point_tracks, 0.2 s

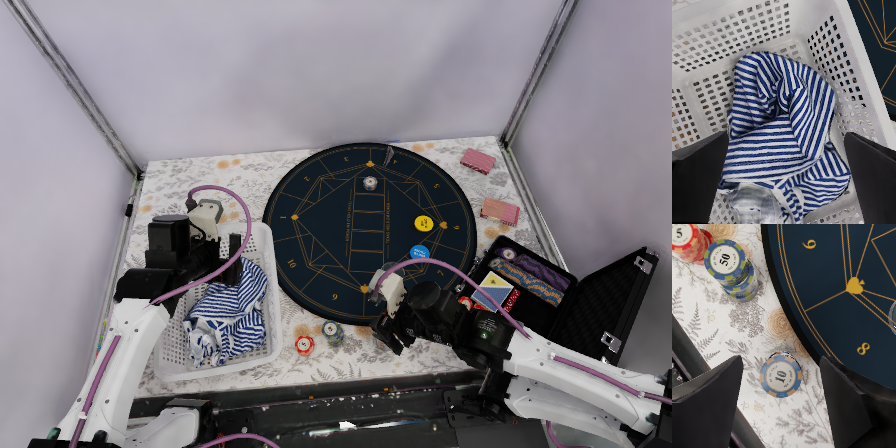R 96 203 822, -67 0 75, 51 -73 45, 59. L -247 82 840, 18 -20 96, 98 13 -15, 88. Camera 930, -2 -54 -84
0: (431.0, 333.1, 0.733)
1: (373.4, 337.7, 0.804)
2: (390.8, 305.5, 0.840)
10: (189.7, 281.5, 0.724)
11: (243.7, 266.2, 0.831)
12: (196.2, 258.8, 0.848)

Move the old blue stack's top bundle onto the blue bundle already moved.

0: (431.5, 336.4, 0.741)
1: (375.5, 340.4, 0.816)
2: (393.8, 309.0, 0.852)
10: (189.6, 281.4, 0.724)
11: (243.7, 266.1, 0.831)
12: (196.2, 258.8, 0.848)
